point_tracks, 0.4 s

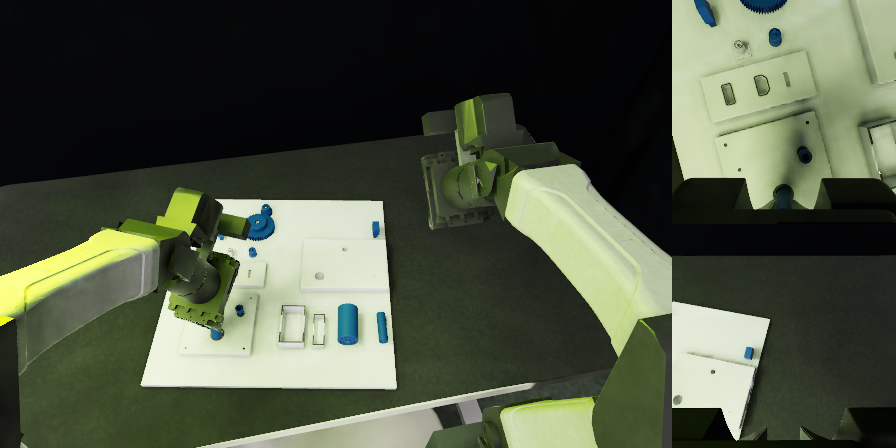R 162 -4 721, -14 1 99, 98 -14 14, 30. L -189 155 728, 10 35 93, 96 20 -18, 14. Camera 703, 0 -65 -76
0: (477.1, 219.6, 0.602)
1: (427.1, 223.7, 0.717)
2: (458.7, 219.1, 0.724)
10: (180.6, 310.6, 0.617)
11: (222.5, 327.8, 0.725)
12: (202.4, 322.5, 0.731)

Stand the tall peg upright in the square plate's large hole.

0: (477.0, 219.6, 0.602)
1: (427.2, 223.6, 0.717)
2: (458.5, 219.0, 0.724)
10: (182.2, 310.5, 0.620)
11: (219.6, 326.2, 0.730)
12: (207.7, 323.1, 0.734)
